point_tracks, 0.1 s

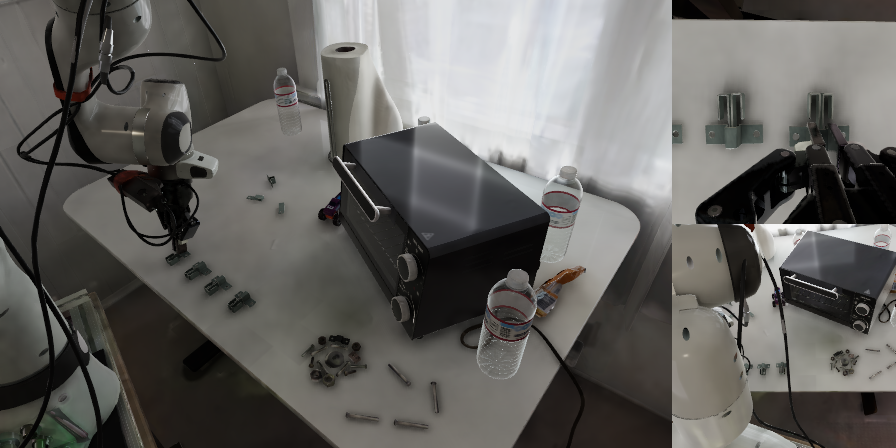R -334 47 983, -8 88 47, -75 -36 55, 11. Camera 647, -9 -78 -62
0: (174.7, 195.0, 0.927)
1: (183.6, 249.0, 0.974)
2: (175.5, 243.3, 0.992)

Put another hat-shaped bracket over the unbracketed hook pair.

0: (174.8, 195.3, 0.928)
1: (182.2, 248.3, 0.979)
2: (176.9, 244.5, 0.990)
